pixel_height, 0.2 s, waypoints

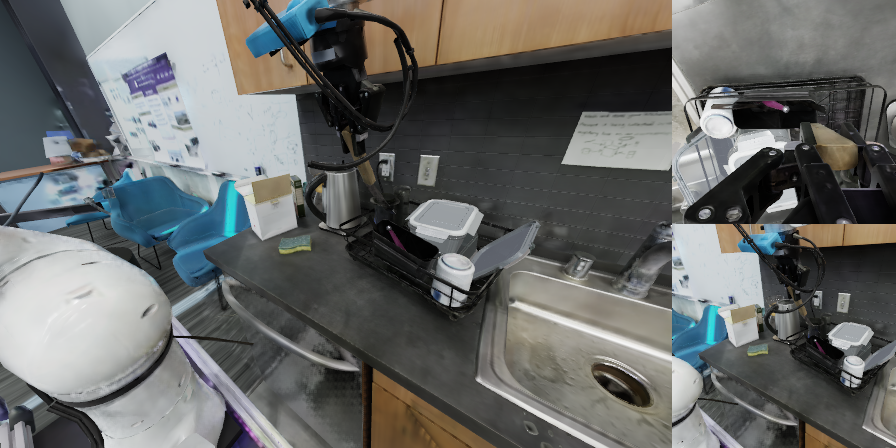R 25 62 394, 12 98 17, -59 -6 80, 26. Camera 445, -3 47 88, 100 7 0

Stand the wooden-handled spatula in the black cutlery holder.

R352151376498495505474
